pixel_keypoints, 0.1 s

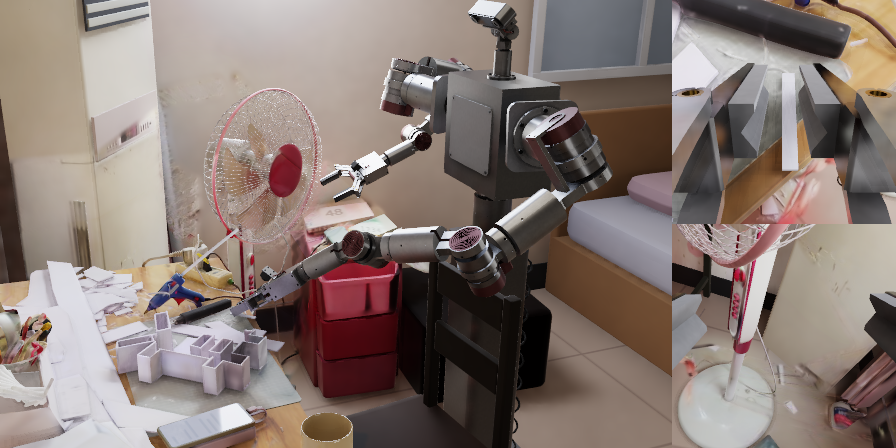R -30 -100 2461, -87 47 -15, -43 -57 71, 82. L -225 196 1863, -77 44 47, 36 -32 88, 18. Camera 847, 0 -94 -34

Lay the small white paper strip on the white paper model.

R524426500497465500484439500 L442595501408621499402629503
